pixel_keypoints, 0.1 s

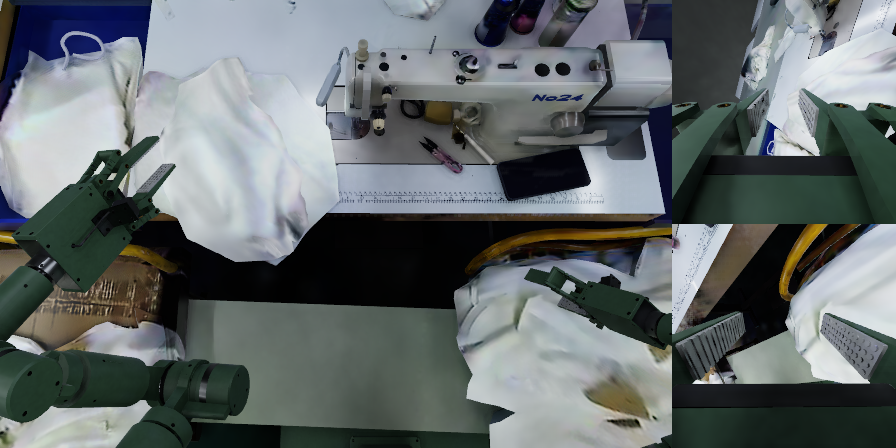R 385 117 873, -31 -11 94, 77 56 32, 85. L -259 -96 680, 30 -67 68, 28 75 61, 38. Camera 1182, 0 -27 -96

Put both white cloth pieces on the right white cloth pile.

R737611508668560501696613505 L269482500332427502310373498
